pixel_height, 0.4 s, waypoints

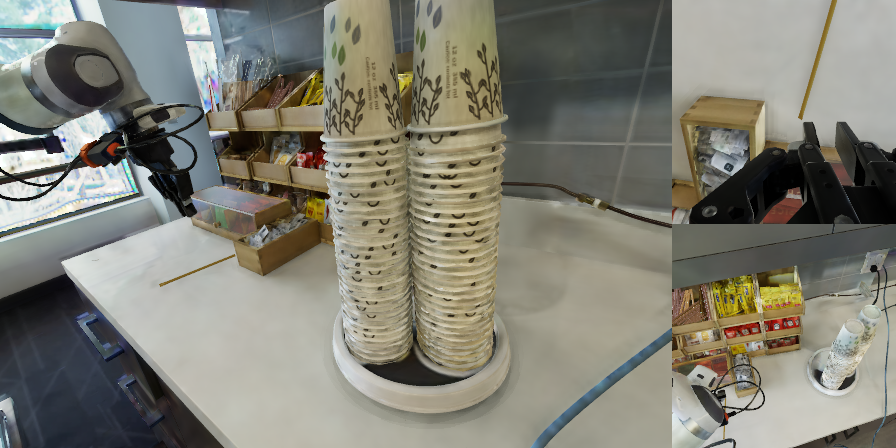R -336 202 647, 21 97 9, -78 12 61, 21. Camera 341, -4 38 92, 99 11 0

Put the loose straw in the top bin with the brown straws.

R193255042493526526499
